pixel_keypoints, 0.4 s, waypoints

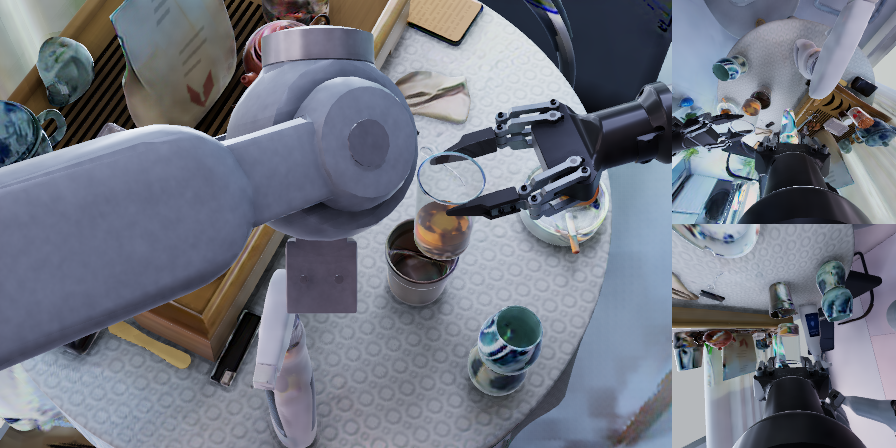R 97 -34 761, -96 28 7, 18 79 -59, 56. L -12 -48 749, -2 -3 100, -100 2 -2, 41. Camera 841, 1 -47 -88

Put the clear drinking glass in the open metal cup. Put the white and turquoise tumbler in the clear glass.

R724415538589455518601506557 L485407500473416500498414500
